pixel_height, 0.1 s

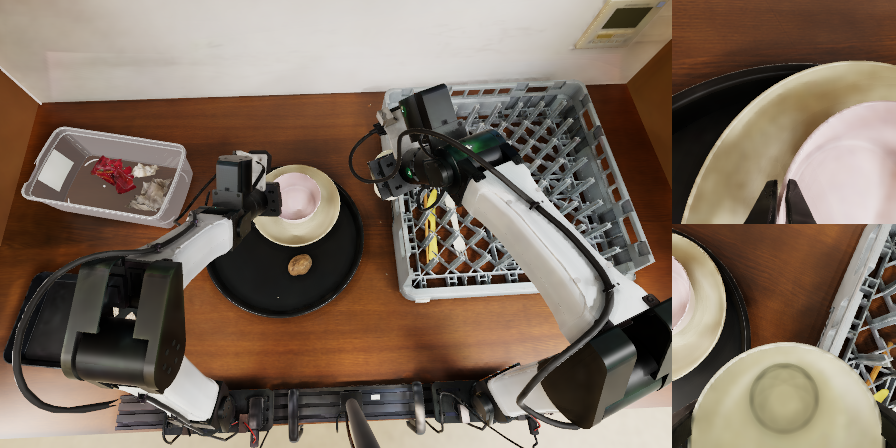R 104 579 337, -22 86 45, 89 0 45, 75. L -149 727 365, 19 76 62, 98 -17 -9, 6. Camera 794, 0 93 37, 100 0 0

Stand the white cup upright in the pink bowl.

R394169216500500500486 L272197055497501499494
